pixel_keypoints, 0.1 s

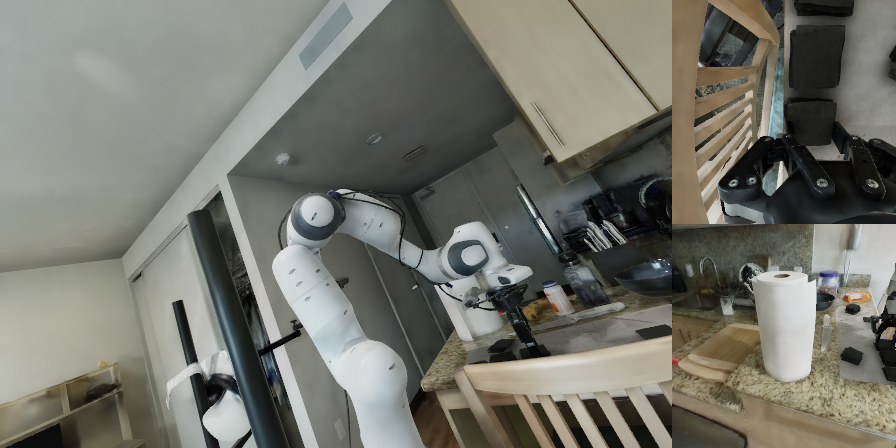R 498 312 691, 38 90 -22, 51 0 86, 49. Camera 346, -38 -90 22

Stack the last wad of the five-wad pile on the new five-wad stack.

R672616499698691504695677494
